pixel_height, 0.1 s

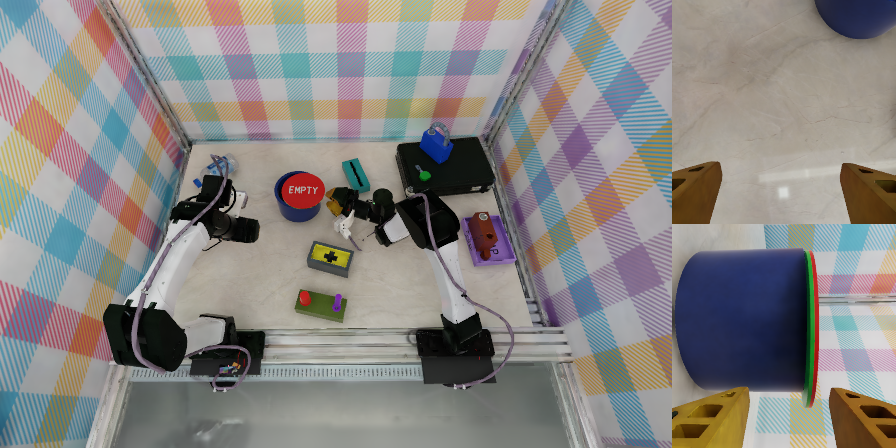R -32 886 601, -93 3 37, -2 -100 3, 45. L -275 798 440, 4 93 37, 99 1 -12, 69. Camera 967, -1 87 50, 100 1 0

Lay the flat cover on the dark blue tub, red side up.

R334199096498502494501 L239231169500500500500
